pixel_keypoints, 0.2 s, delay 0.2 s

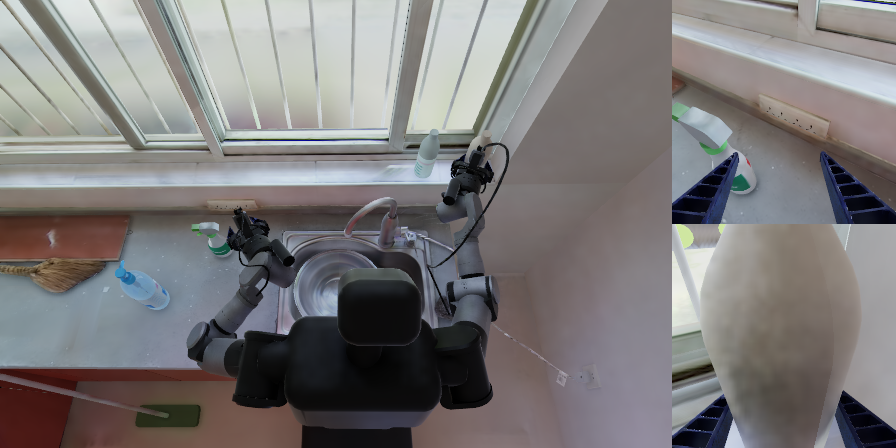R 487 -226 1392, 40 -68 62, 92 34 -22, 73. L -313 -2 1314, -50 -50 71, 85 -46 27, 71. Camera 1575, -2 -45 -89

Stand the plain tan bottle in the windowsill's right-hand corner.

R634435515636401510650409516 L421536550406506536390533532
